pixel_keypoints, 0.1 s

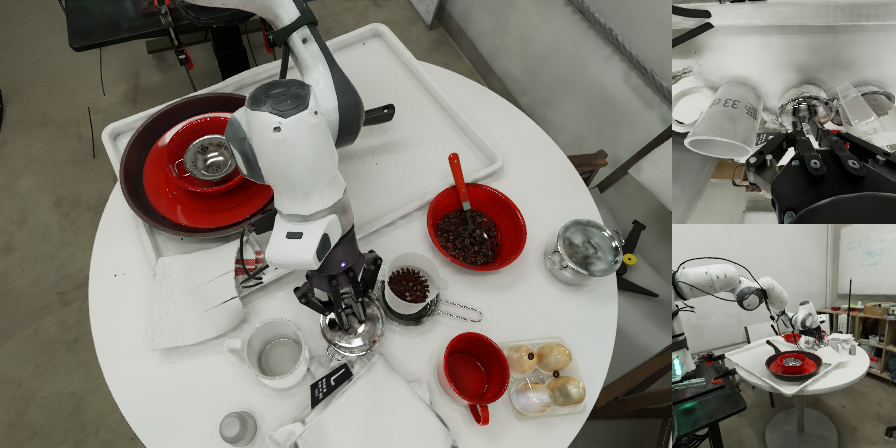R 22 135 636, 23 79 56, 88 -41 22, 22. Camera 688, 1 -46 -89

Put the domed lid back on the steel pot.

R497543498501646496531622500
